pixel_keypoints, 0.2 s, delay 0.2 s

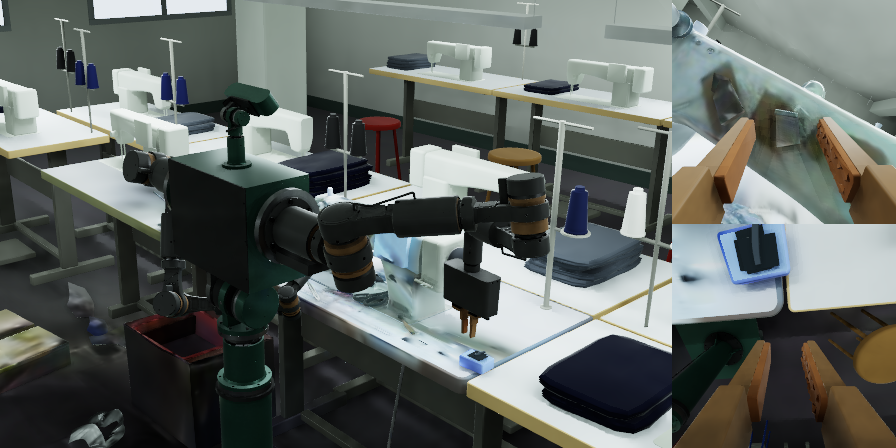R 301 240 1898, 0 94 33, 57 27 -77, 17. L 17 9 2374, 53 -63 57, 56 -25 -79, 34. Camera 982, 0 -94 -33

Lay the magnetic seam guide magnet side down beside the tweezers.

R634585500627654499636661501 L484545501511501502503507499
